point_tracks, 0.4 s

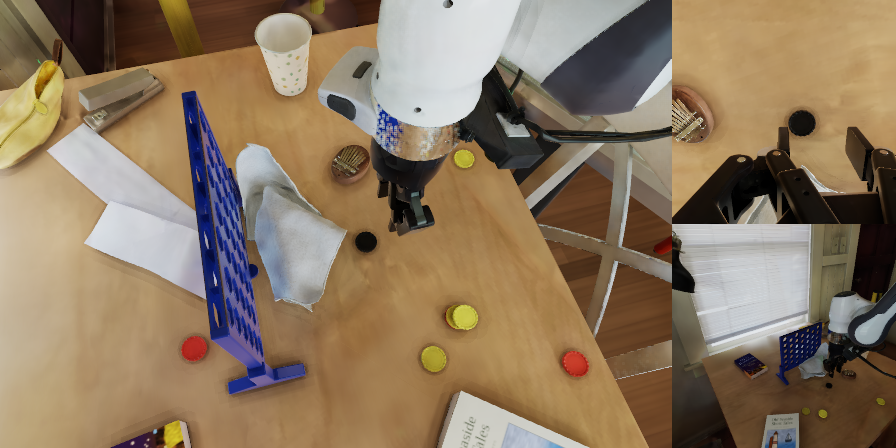R 70 -20 547, -1 42 91, 25 88 -41, 47. Camera 587, -1 -44 -90
0: (406.6, 153.2, 0.438)
1: (384.2, 185.6, 0.560)
2: (400.1, 231.4, 0.533)

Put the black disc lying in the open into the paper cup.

0: (378.9, 172.7, 0.472)
1: (364.6, 200.6, 0.594)
2: (378.4, 244.1, 0.566)
